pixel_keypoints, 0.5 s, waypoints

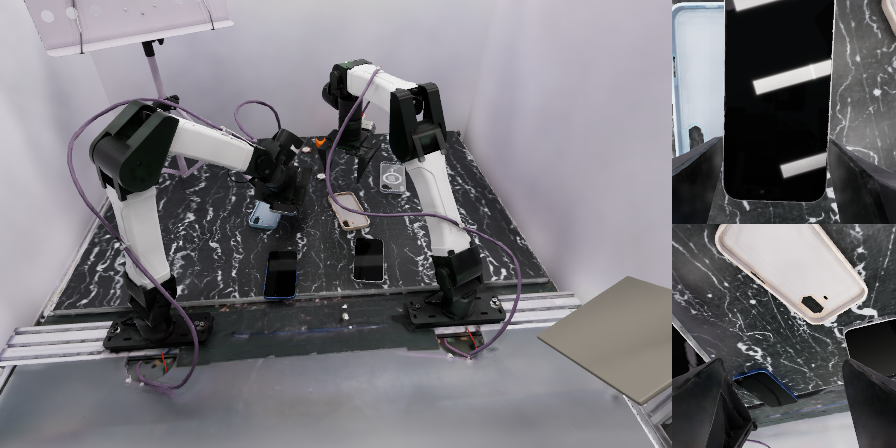R 20 -130 1050, 0 76 65, 91 27 -32, 84. L -129 -57 1044, 10 11 99, 98 17 -12, 72. Camera 719, 0 -75 -66

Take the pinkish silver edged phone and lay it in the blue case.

R508362499489417501527433499 L420452509448466510420461508
